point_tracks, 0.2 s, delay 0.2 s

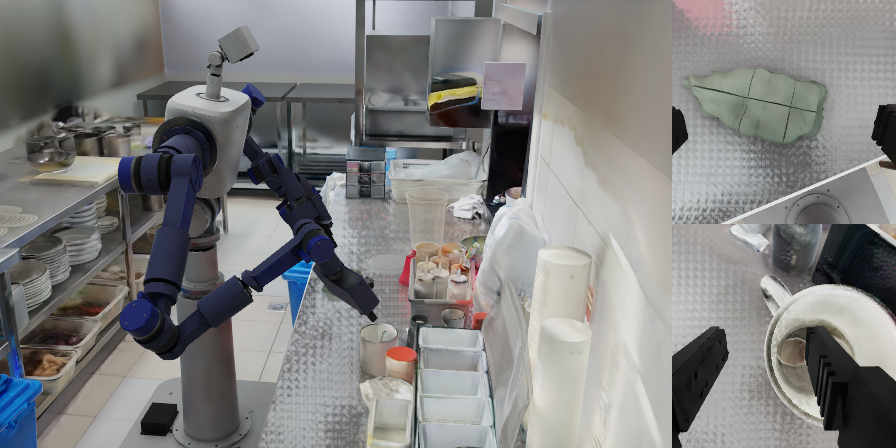R 70 204 1536, 47 67 58, 56 29 -78, 35. L -28 73 1920, 48 87 7, -45 31 -84, 82. Camera 843, 0 -94 -34
0: (342.5, 280.8, 1.466)
1: (359.8, 308.5, 1.557)
2: (374.0, 317.9, 1.515)
10: (306.0, 212.7, 1.912)
11: (318.0, 255.6, 1.877)
12: (334.3, 243.4, 1.962)

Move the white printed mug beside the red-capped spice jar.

0: (334.7, 271.2, 1.446)
1: (347.1, 296.3, 1.555)
2: (373.4, 313.2, 1.475)
10: (306.4, 213.2, 1.913)
11: (318.5, 256.1, 1.878)
12: (334.7, 243.8, 1.964)
